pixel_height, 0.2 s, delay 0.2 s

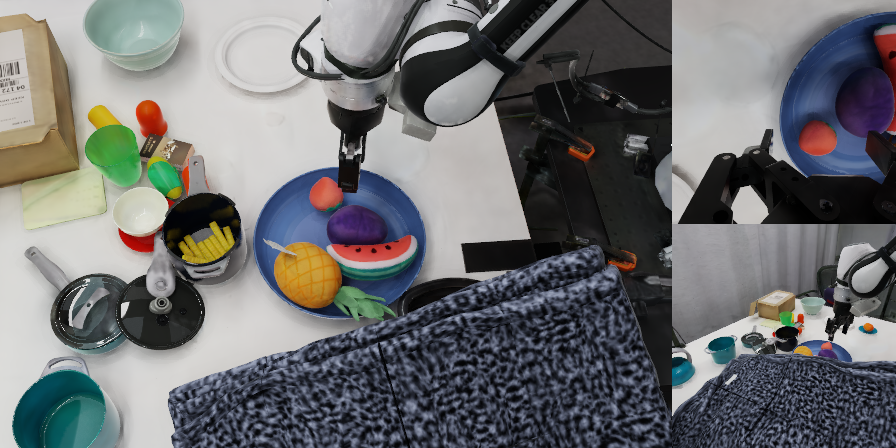R 21 840 588, -1 100 -2, -13 -2 -99, 88. Camera 943, 0 86 50, 100 1 0

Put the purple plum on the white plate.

R358179113503503498501
